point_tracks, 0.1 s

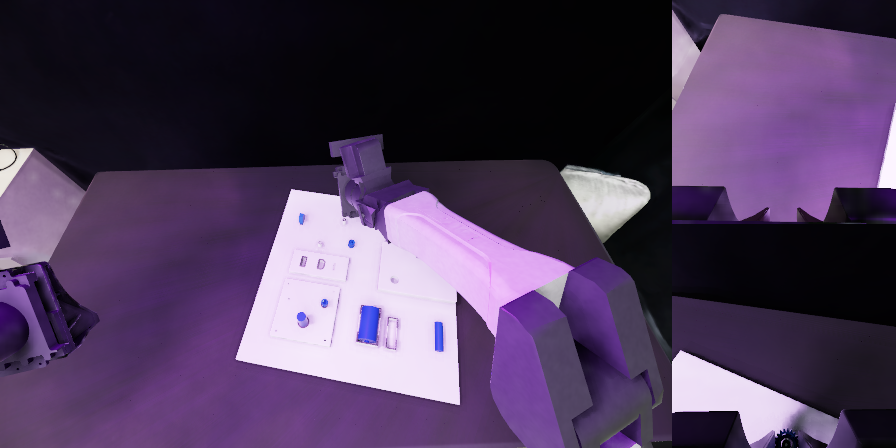R 35 -43 636, -17 -26 95, 97 -19 12, 18. L -323 126 359, -15 -16 98, 97 -20 12, 24. Camera 554, 0 -52 -85
0: (366.4, 217.7, 0.522)
1: (343.6, 206.2, 0.634)
2: (360.0, 203.1, 0.639)
10: (-22.9, 394.6, 0.242)
11: (98.4, 320.0, 0.362)
12: (61.2, 328.2, 0.356)

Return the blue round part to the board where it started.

0: (368.9, 208.3, 0.494)
1: (347.7, 193.9, 0.605)
2: (356.8, 192.3, 0.607)
10: (-22.8, 394.6, 0.242)
11: (98.9, 320.0, 0.362)
12: (60.9, 328.4, 0.356)
